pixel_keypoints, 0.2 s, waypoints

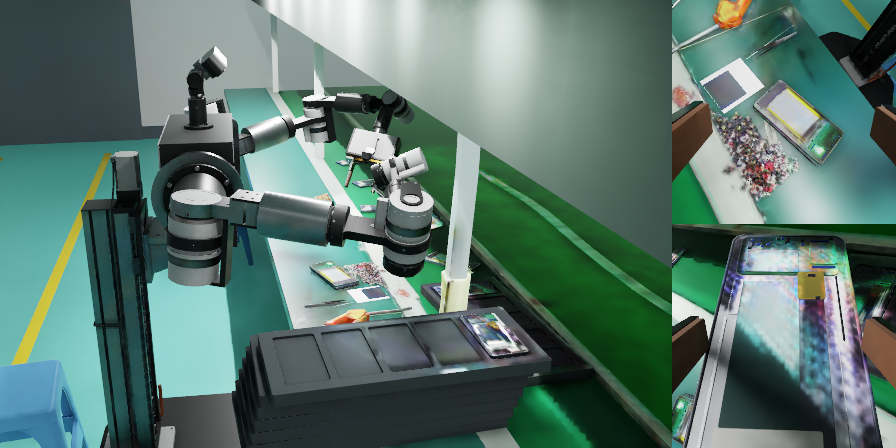R 206 -15 1894, 37 32 87, 65 58 -49, 73. L 70 -109 2097, -32 90 -28, -92 -23 31, 74. Camera 878, 0 -94 -34

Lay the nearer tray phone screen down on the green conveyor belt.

R566468500569478498590504502 L534398495508452503537457493
